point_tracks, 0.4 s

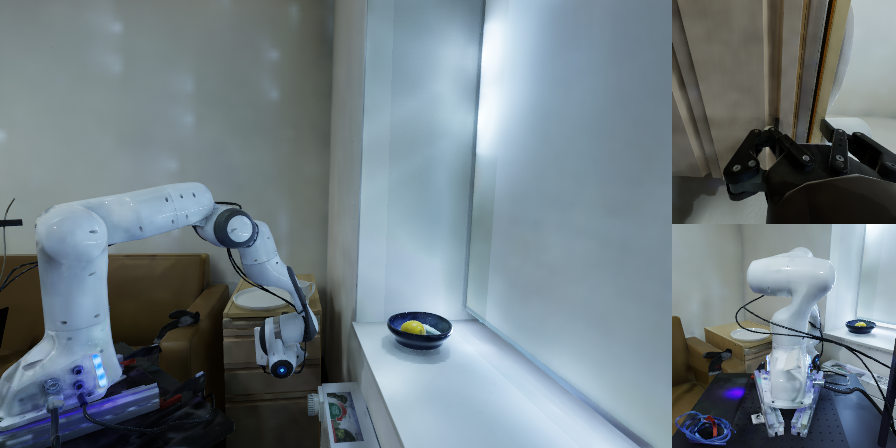R -202 403 1335, -12 -10 99, 0 -99 -10, 70. Camera 719, 0 -99 -13
0: (284.8, 337.1, 1.216)
1: (286.0, 334.8, 1.339)
2: (285.7, 313.3, 1.330)

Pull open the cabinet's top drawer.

0: (284.0, 332.7, 1.187)
1: (285.2, 329.5, 1.311)
2: (284.8, 307.8, 1.298)
